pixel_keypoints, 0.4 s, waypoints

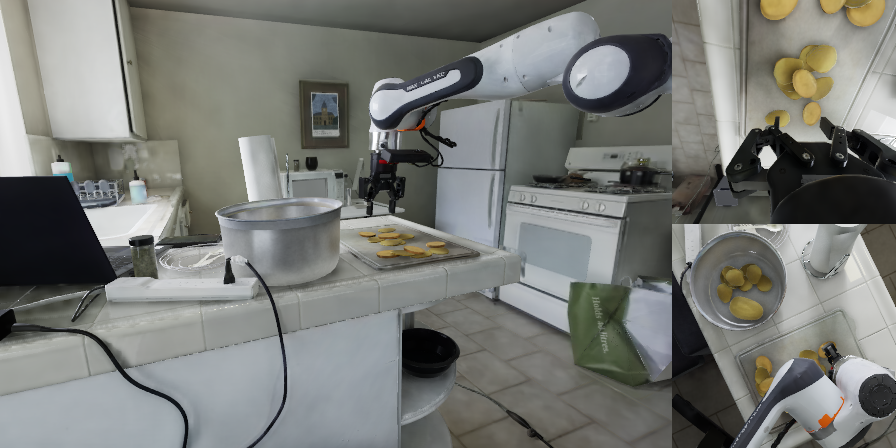R 126 -32 966, -3 98 22, -88 8 -47, 73. Camera 243, -3 -98 -21

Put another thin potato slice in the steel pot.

R554430535566489541540496533
